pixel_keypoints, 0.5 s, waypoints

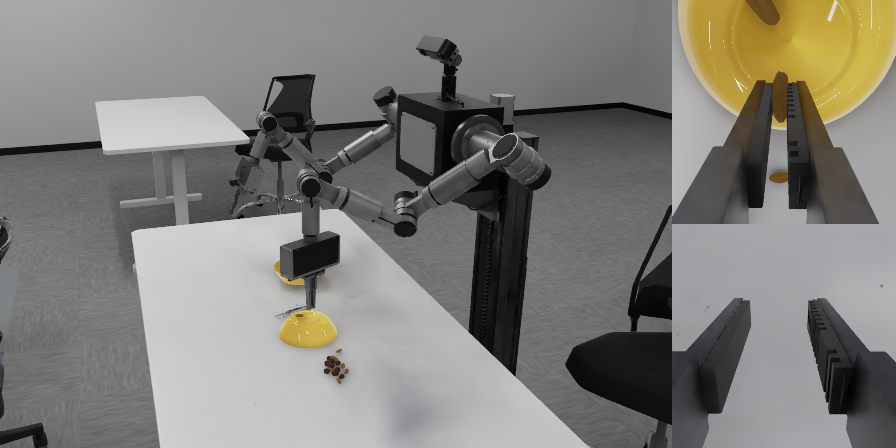R -332 -40 2198, -40 90 18, -33 -32 88, 24. L -64 202 1709, -1 94 34, 73 -22 65, 6. Camera 869, 0 -94 -34

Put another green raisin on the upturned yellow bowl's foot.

R412431500400486498397477502 L476560504479623502473627505
